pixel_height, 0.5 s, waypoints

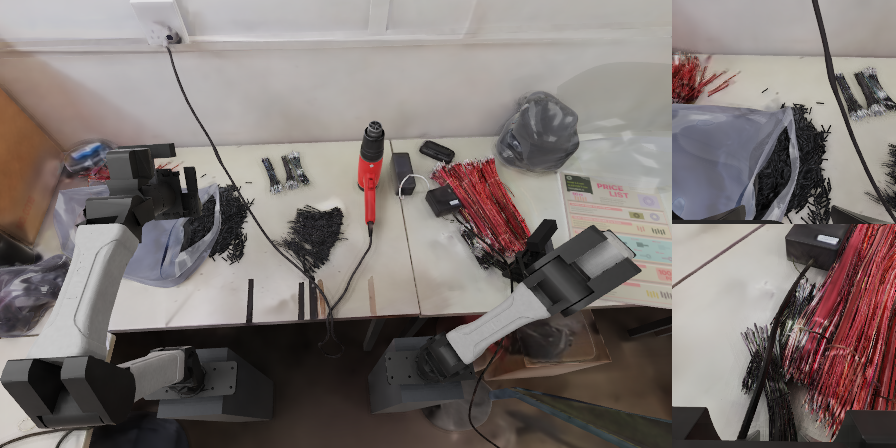R 465 864 356, -56 69 47, 70 9 70, 33. L -337 661 422, -4 70 71, 100 -1 7, 74. Camera 877, 1 87 50, 100 -1 0

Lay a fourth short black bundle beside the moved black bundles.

R510271013499500499467 L182208216
